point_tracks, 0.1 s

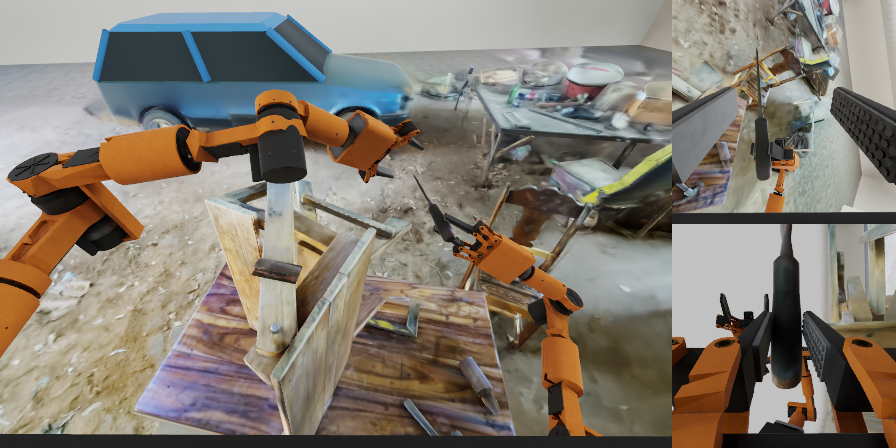R 240 2 640, -86 -51 -1, -43 71 56, 27. L 142 -131 600, 66 3 75, 62 -58 -52, 72. Base. Camera 1061, 0 -75 -66
0: (491.8, 252.6, 0.642)
1: (452.0, 217.4, 0.627)
2: (438.5, 232.4, 0.653)
10: (371.7, 147.1, 0.510)
11: (422.1, 144.4, 0.576)
12: (388.7, 175.7, 0.624)
base: (0.000, 0.000, 0.000)

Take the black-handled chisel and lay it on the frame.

0: (480.8, 242.8, 0.630)
1: (440.5, 206.3, 0.621)
2: (433.9, 212.7, 0.632)
10: (371.6, 147.1, 0.510)
11: (422.1, 144.4, 0.576)
12: (388.7, 175.6, 0.624)
